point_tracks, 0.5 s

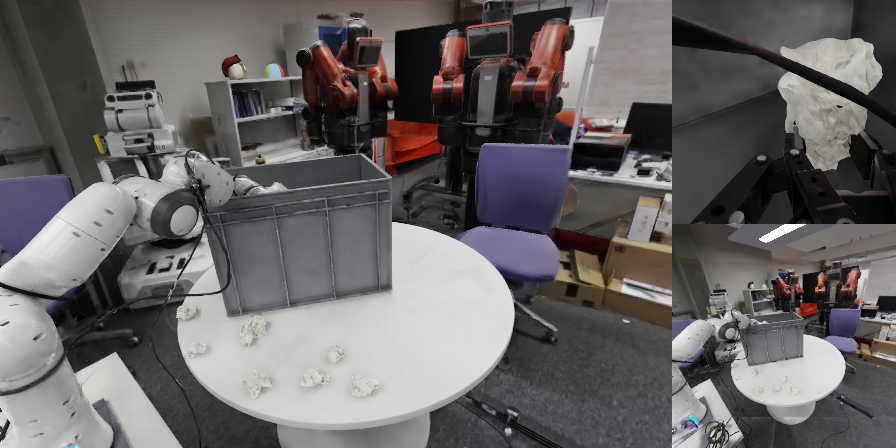R -334 175 1242, -44 89 7, -1 7 -100, 39. Camera 745, -7 -91 -40
0: (256.3, 243.4, 1.234)
1: (244.1, 271.7, 1.272)
2: (239.4, 275.3, 1.212)

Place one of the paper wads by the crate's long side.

0: (256.0, 243.5, 1.232)
1: (242.5, 273.2, 1.250)
2: (240.9, 274.3, 1.230)
